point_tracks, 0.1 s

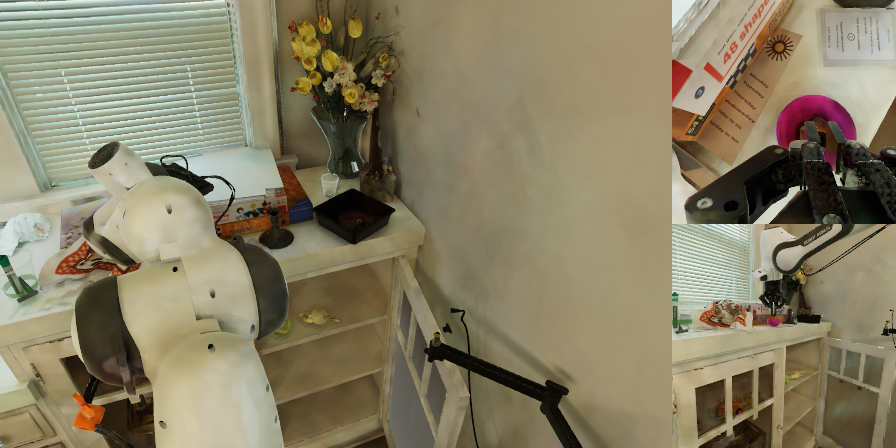R -328 47 1055, 26 50 83, 77 41 -49, 13. Camera 718, 0 -82 -58
0: (174.4, 218.2, 0.956)
1: (198.2, 240.4, 1.063)
2: (206.4, 246.1, 1.047)

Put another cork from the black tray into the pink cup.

0: (179.3, 227.1, 0.967)
1: (204.6, 248.3, 1.072)
2: (209.7, 251.9, 1.063)
